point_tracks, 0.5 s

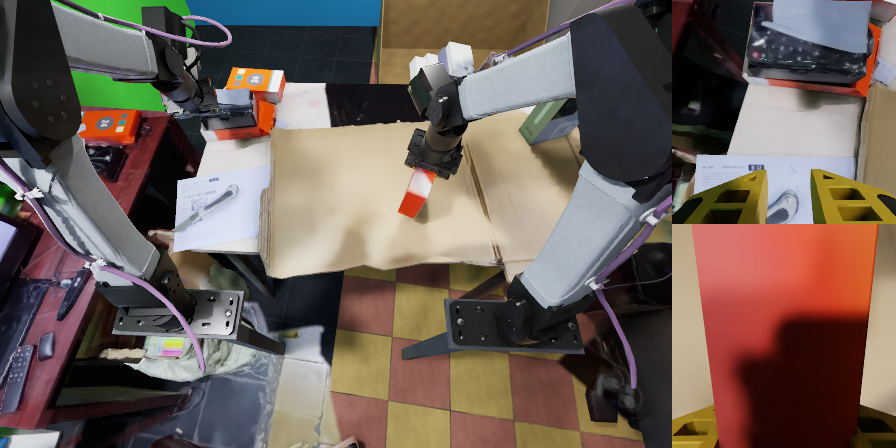R 196 -122 690, 8 22 97, 92 37 -16, 37. L -299 -258 706, -11 -8 99, 97 -21 9, 18. Camera 744, -2 -42 -91
0: (439.5, 142.0, 0.573)
1: (413.8, 163.3, 0.695)
2: (439.2, 172.4, 0.686)
10: (181.3, 89.3, 0.587)
11: (210.1, 106.2, 0.708)
12: (192.9, 109.3, 0.704)

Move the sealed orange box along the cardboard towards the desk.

0: (404.4, 148.3, 0.585)
1: (388.7, 170.5, 0.705)
2: (410.2, 178.7, 0.695)
10: (188.0, 91.9, 0.576)
11: (219.1, 106.8, 0.696)
12: (199.1, 109.4, 0.694)
